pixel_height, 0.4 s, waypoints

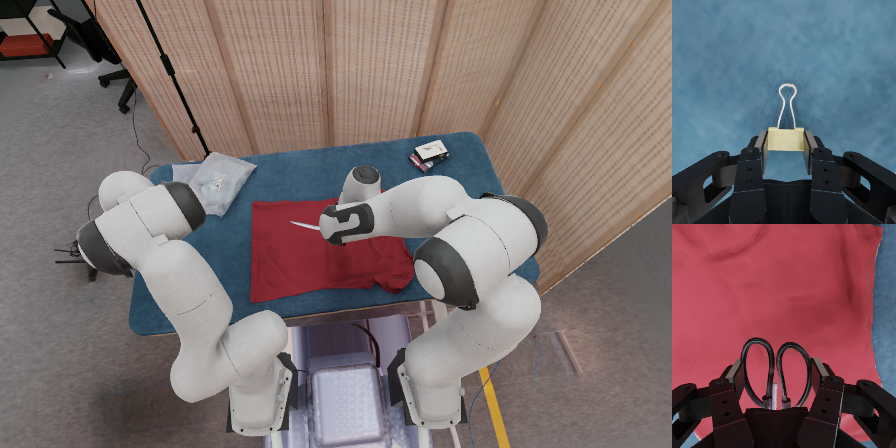R 12 1034 573, -17 98 3, -17 0 -99, 55. L -599 1130 580, 0 100 -1, -66 -1 -75, 29. Camera 1167, -1 86 51, 100 1 0

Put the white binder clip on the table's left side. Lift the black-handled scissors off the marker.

R342233134500500500460 L169246027501500500471
